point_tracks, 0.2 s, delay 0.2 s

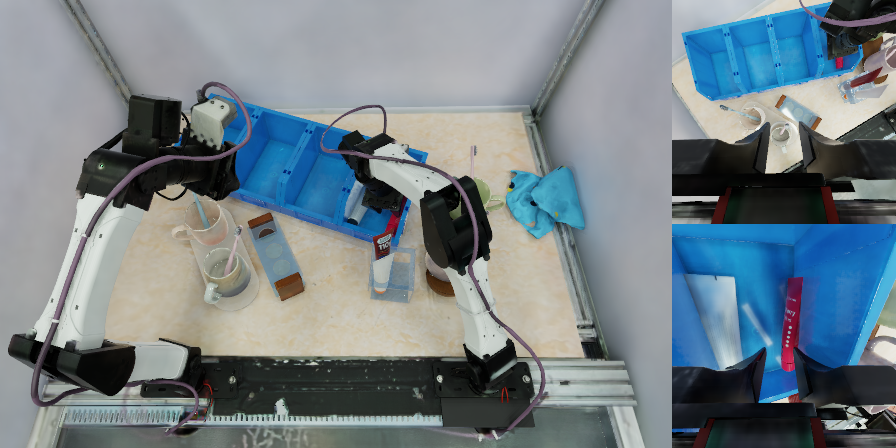R 132 -37 1072, 40 21 89, 88 19 -43, 44. L -203 -86 792, 40 -21 89, 85 44 -28, 45. Camera 964, -3 -49 -87
0: (374.0, 196.0, 0.965)
1: (377.4, 206.7, 1.086)
2: (401.7, 211.3, 1.058)
10: (177.1, 185.2, 0.685)
11: (239.0, 184.3, 0.783)
12: (211.3, 169.8, 0.801)

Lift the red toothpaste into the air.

0: (375.9, 200.8, 0.983)
1: (377.0, 211.0, 1.105)
2: (400.8, 216.4, 1.080)
10: (177.1, 185.1, 0.685)
11: (239.3, 184.4, 0.783)
12: (211.0, 169.7, 0.801)
